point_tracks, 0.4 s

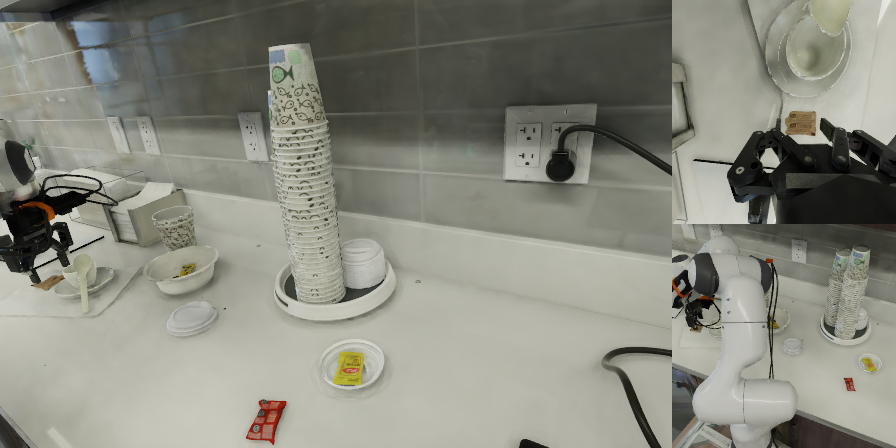R -657 113 937, 12 91 40, -31 42 -85, 72. Camera 423, -11 -91 -39
0: (29.8, 225.9, 0.889)
1: (69.2, 262.8, 0.976)
2: (33.0, 283.7, 0.897)

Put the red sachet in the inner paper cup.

0: (14.8, 193.9, 0.855)
1: (56.5, 235.9, 0.941)
2: (16.8, 254.4, 0.862)
